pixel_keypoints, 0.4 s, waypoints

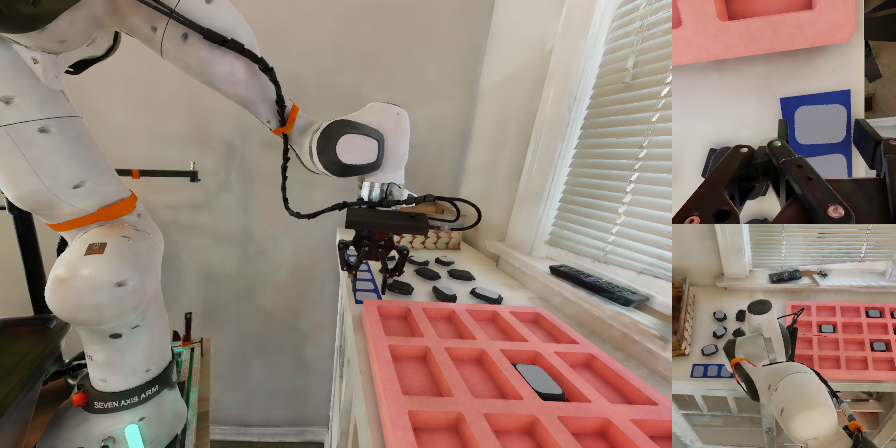R 67 131 549, -7 97 23, -99 -9 7, 55. Camera 286, 7 -96 -26

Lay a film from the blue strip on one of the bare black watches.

R540517502550602511516597505
